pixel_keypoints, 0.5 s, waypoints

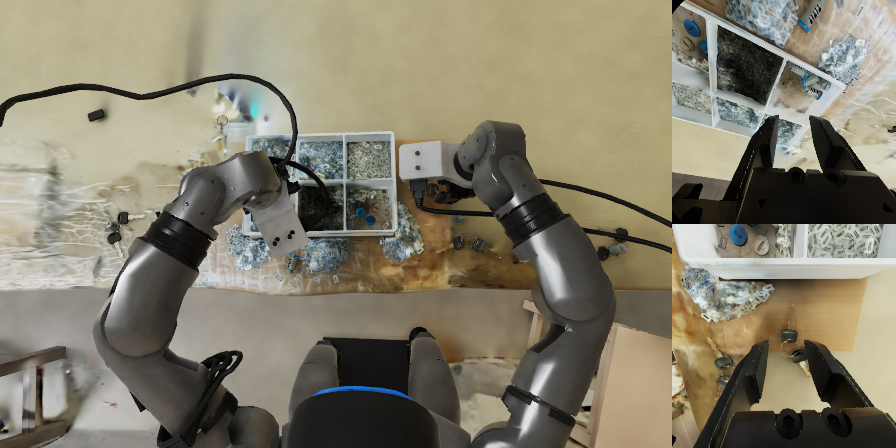R 158 -57 688, -19 22 96, 1 -97 22, 38. L -94 -39 646, -2 7 100, -91 42 -4, 34. Camera 701, -6 -21 -97

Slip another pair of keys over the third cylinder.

R638404499600469500599420498 L423441493421469495452449494
